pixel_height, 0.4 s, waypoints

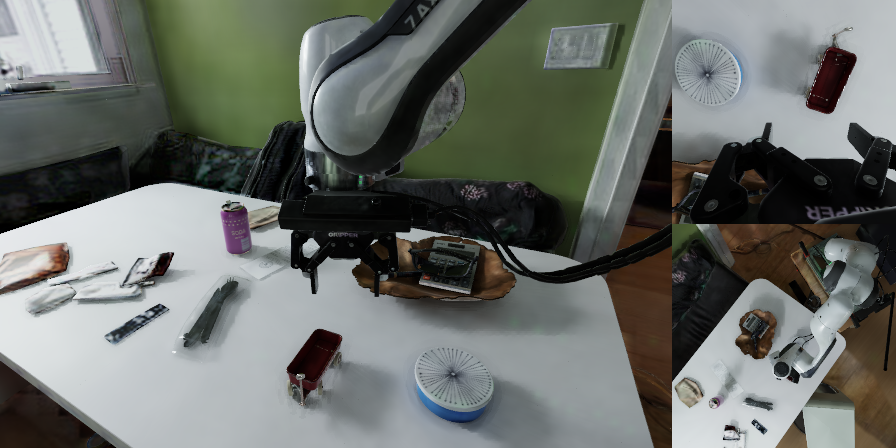R 4 309 416, 1 100 -2, -99 1 13, 87. Camera 431, -1 43 90, 100 3 0

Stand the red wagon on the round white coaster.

R311320106502534501499
